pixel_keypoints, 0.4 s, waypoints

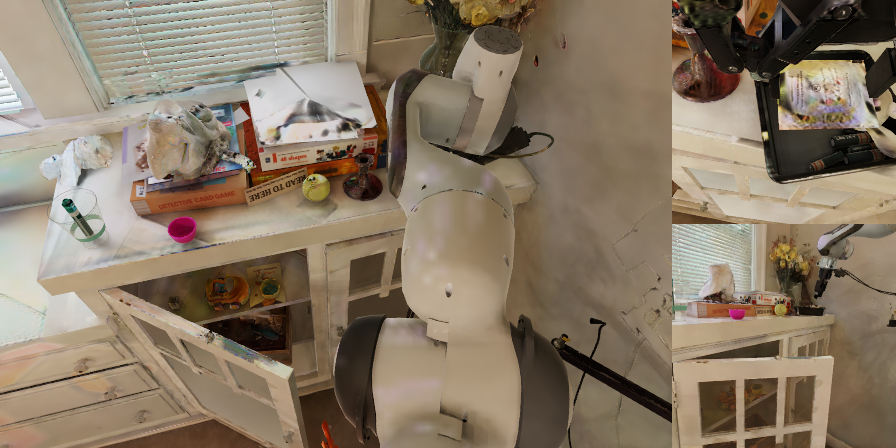R 227 -130 923, -1 38 93, 90 -39 17, 74. Camera 747, 0 -63 -78

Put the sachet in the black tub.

R626383542598432540618418536
